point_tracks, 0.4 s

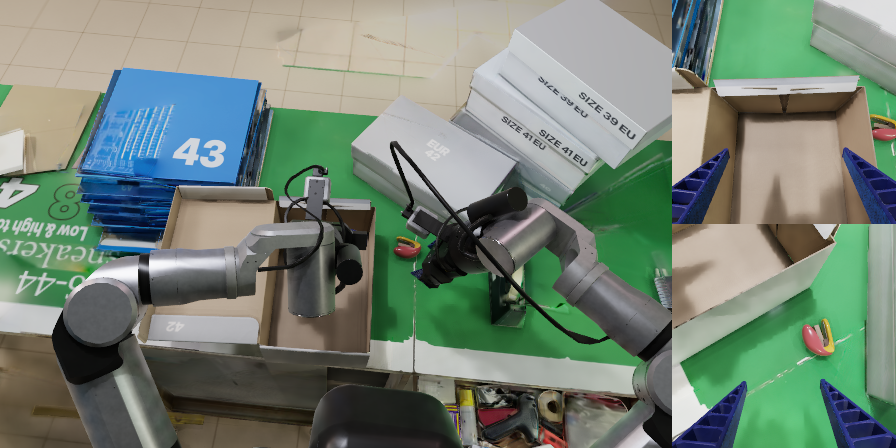R 168 68 1004, -41 15 90, 55 -75 37, 65. L -28 10 982, 3 -22 98, 100 6 -2, 103. Camera 1030, 2 -50 -87
0: (461.8, 253.1, 0.896)
1: (412.1, 276.9, 0.988)
2: (433.5, 242.7, 1.020)
10: (317.0, 245.5, 0.865)
11: (353.6, 231.0, 0.981)
12: (288.6, 227.2, 0.983)

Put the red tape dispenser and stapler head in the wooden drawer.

0: (459.1, 245.1, 0.916)
1: (411.9, 268.8, 1.010)
2: (434.1, 235.7, 1.041)
10: (317.0, 245.5, 0.865)
11: (353.7, 231.0, 0.981)
12: (288.4, 227.1, 0.983)
